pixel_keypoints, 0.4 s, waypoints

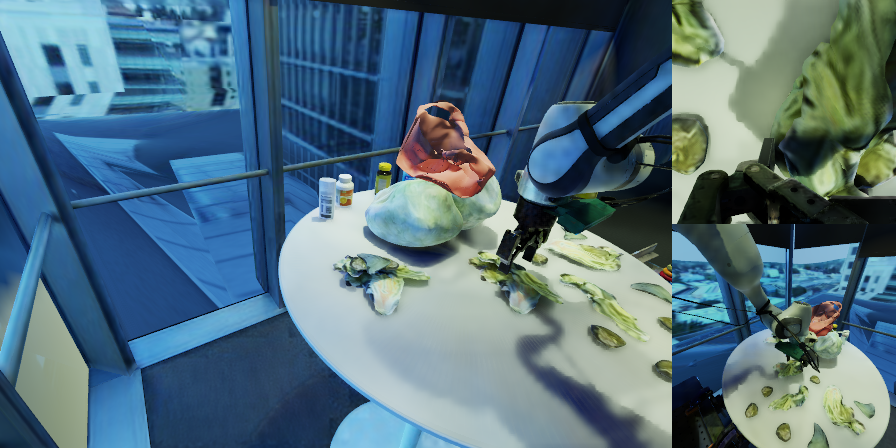R 397 94 722, -5 87 48, -84 23 -49, 88. Camera 444, 5 -87 -48

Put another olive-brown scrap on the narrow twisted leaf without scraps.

R701486487694549484670568492
